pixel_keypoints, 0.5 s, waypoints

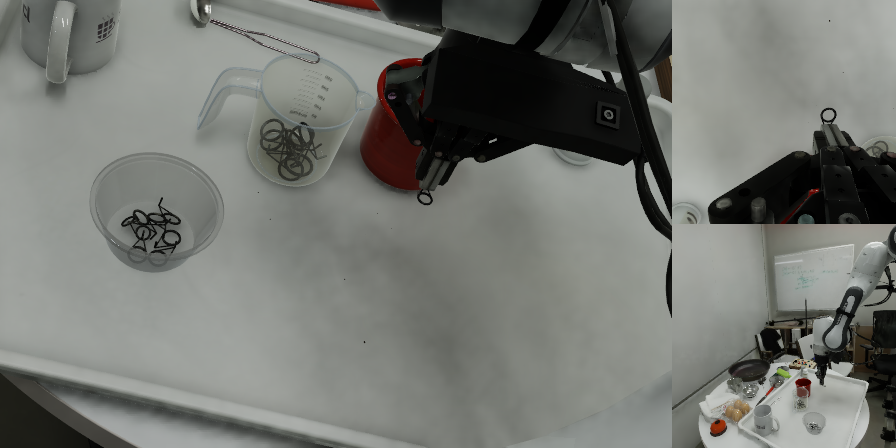R 72 -41 829, -28 59 76, -96 -23 -17, 1. Camera 705, 26 -59 -76

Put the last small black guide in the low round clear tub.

R386172436365364443343356444
